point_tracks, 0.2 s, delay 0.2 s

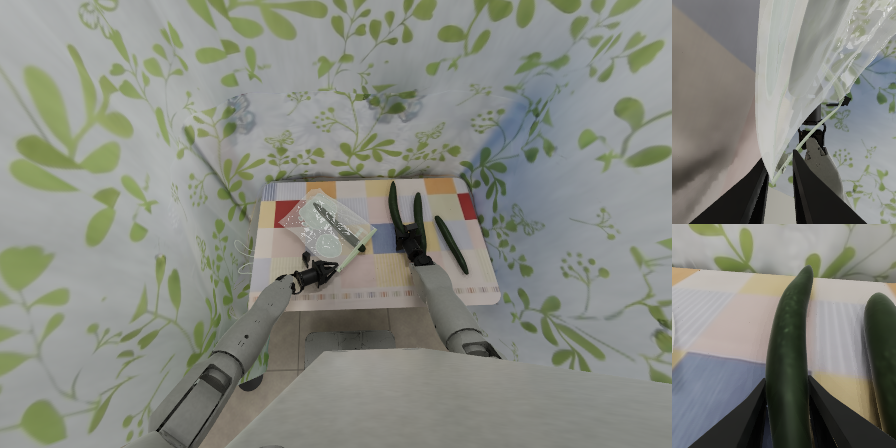R 280 19 1027, -21 -67 71, 97 -21 9, 33. L -2 170 934, 88 -26 41, 11 -71 -69, 19. Base. Camera 961, -1 -43 -90
0: (412.0, 248.7, 0.941)
1: (394.2, 229.6, 1.025)
2: (405.7, 227.0, 1.029)
10: (307.6, 277.4, 0.884)
11: (336.1, 263.9, 0.920)
12: (335.0, 269.6, 0.947)
base: (0.000, 0.000, 0.000)

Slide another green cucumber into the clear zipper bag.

0: (412.2, 248.3, 0.938)
1: (397.8, 228.5, 1.023)
2: (402.2, 227.5, 1.025)
10: (307.1, 277.0, 0.885)
11: (335.0, 264.4, 0.928)
12: (334.4, 267.4, 0.942)
